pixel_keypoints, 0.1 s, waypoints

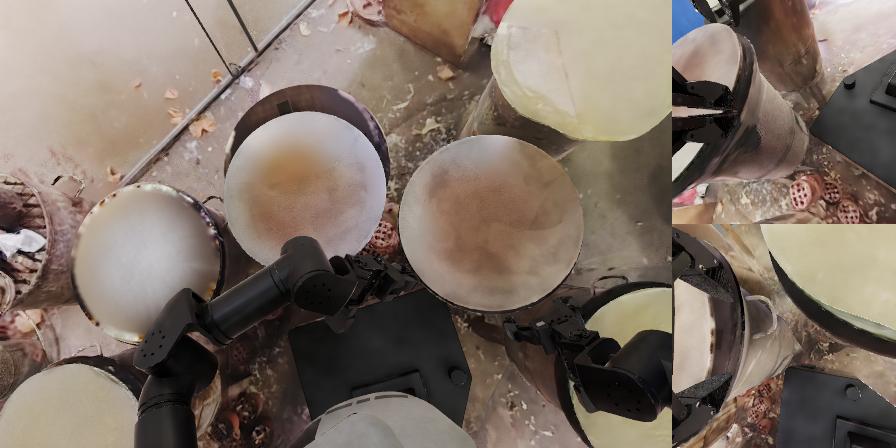R 435 188 900, 10 -12 99, -90 40 14, 92. L 178 121 927, 62 8 78, -60 -60 53, 0. Camera 967, -11 -11 -99

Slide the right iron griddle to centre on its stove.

R712647501714602501665631501 L550580500573574500579582500
